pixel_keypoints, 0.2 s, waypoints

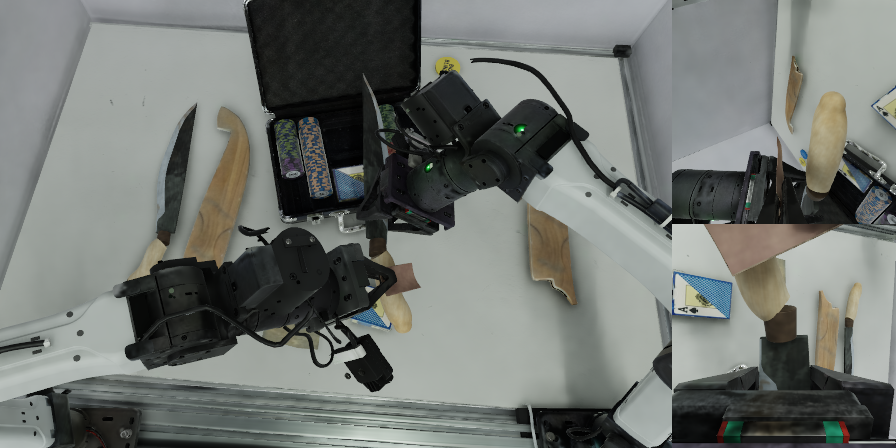R 55 -9 682, -57 36 74, -82 -34 -47, 41. L 56 63 593, 79 -6 61, -55 37 75, 4. Camera 851, 0 -38 -92

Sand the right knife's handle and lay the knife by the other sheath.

R607433500555499495527481505 L467609521544590519555584526
